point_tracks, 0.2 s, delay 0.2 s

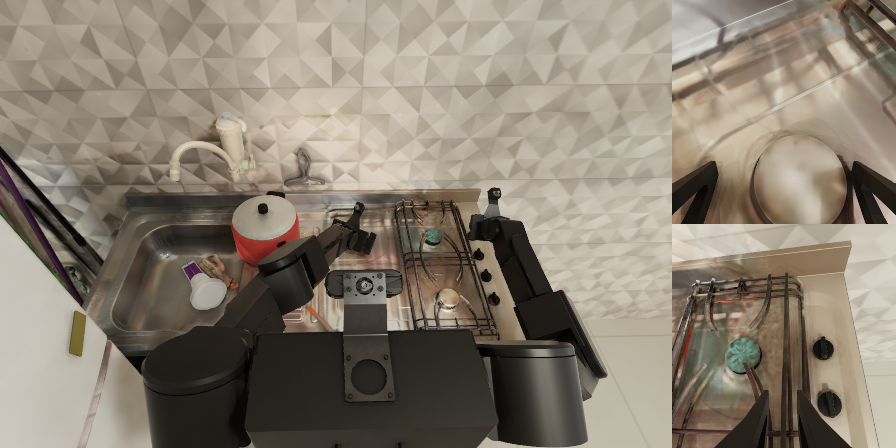R 393 5 1131, -10 -8 99, 99 8 11, 19. L 68 39 1277, 33 1 94, 88 34 -31, 95. Camera 1092, 0 -69 -72
0: (496.3, 229.6, 1.012)
1: (468.6, 225.1, 1.129)
2: (481.7, 226.3, 1.133)
10: (345.9, 236.8, 1.164)
11: (373.9, 242.6, 1.259)
12: (341.5, 229.9, 1.295)

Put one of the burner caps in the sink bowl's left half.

0: (496.3, 229.6, 1.012)
1: (468.3, 225.1, 1.129)
2: (481.9, 226.2, 1.133)
10: (347.6, 237.1, 1.162)
11: (376.1, 242.8, 1.256)
12: (343.1, 230.1, 1.294)
